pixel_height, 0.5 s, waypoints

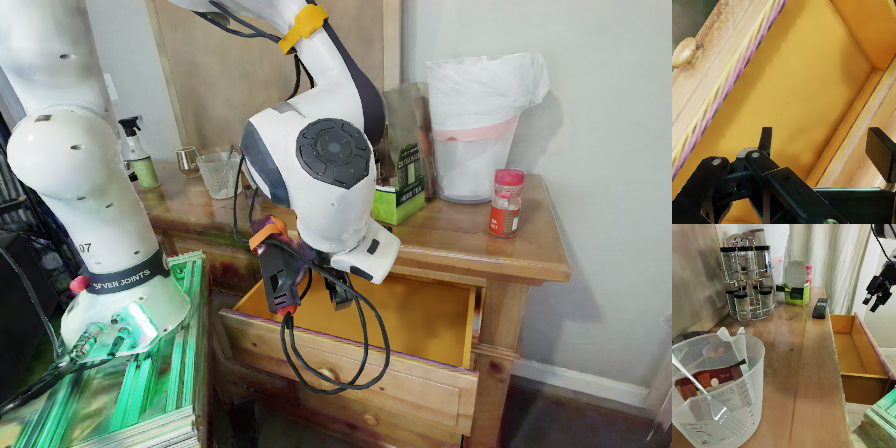R -44 353 481, -10 82 57, -23 -58 78, 70. Camera 360, -4 45 89, 100 10 0

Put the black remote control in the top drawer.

R332246043485528517499
